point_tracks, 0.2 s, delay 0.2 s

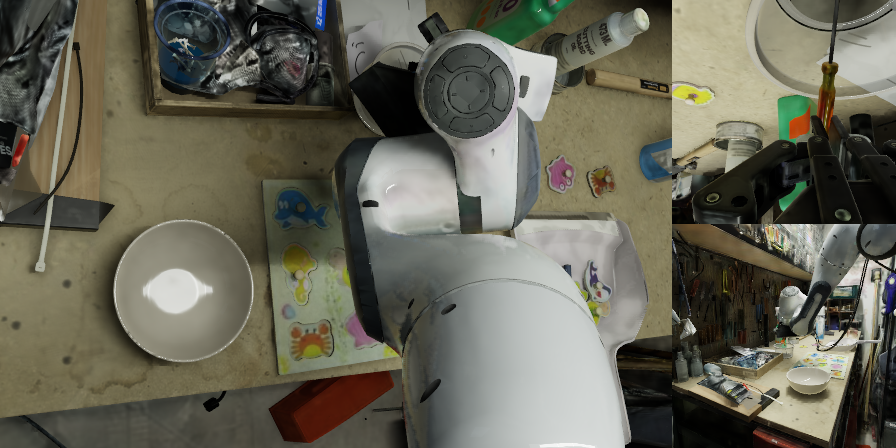R 150 -201 835, 14 -29 95, -58 -80 -16, 10. Camera 715, 48 -14 -87
0: (459.6, 69.5, 0.721)
1: (462.6, 72.5, 0.837)
2: (449.6, 52.5, 0.833)

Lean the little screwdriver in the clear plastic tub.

0: (450.6, 67.2, 0.723)
1: (454.3, 65.3, 0.838)
2: (445.7, 51.7, 0.834)
